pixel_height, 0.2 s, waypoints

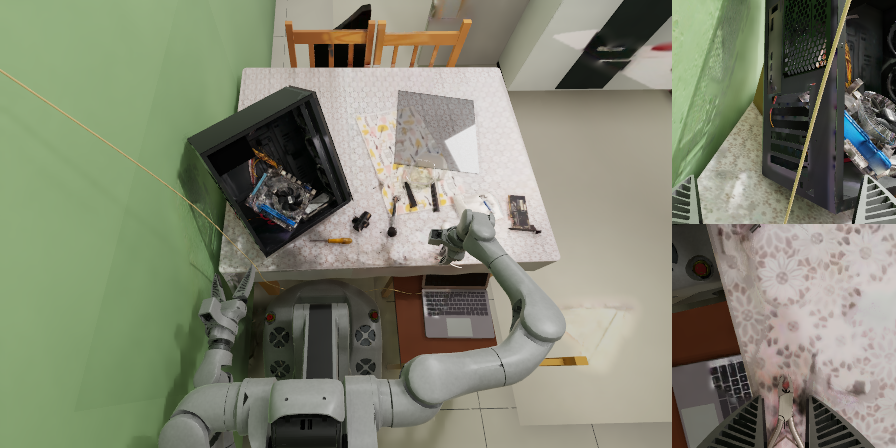R 414 1226 395, 1 100 0, 21 0 98, 31. L -318 1061 290, -4 35 93, 94 -30 15, 119. Camera 1242, 1 92 40, 100 -1 0

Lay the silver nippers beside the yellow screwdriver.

R442257018501500500501
